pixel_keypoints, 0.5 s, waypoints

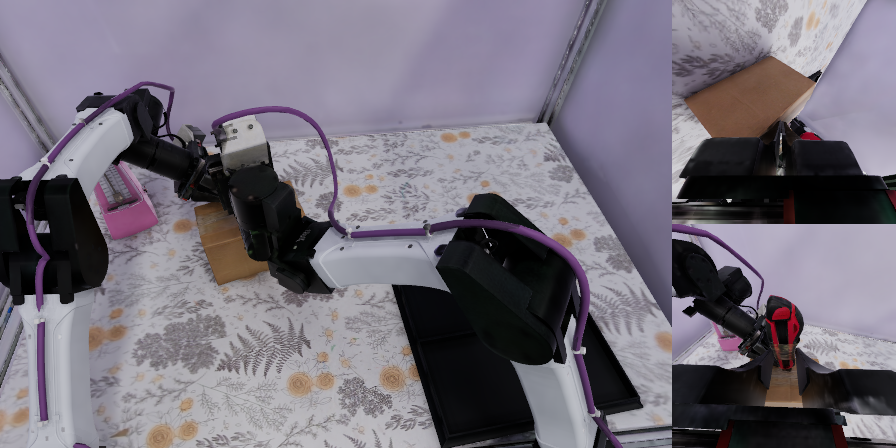R -151 -89 713, -36 -72 59, 93 -30 20, 35. L -183 -49 807, 77 31 56, 57 -73 -38, 0. Camera 718, -1 -64 -77

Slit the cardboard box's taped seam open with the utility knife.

R412517502386436507399431497 L333425512400456517393469516
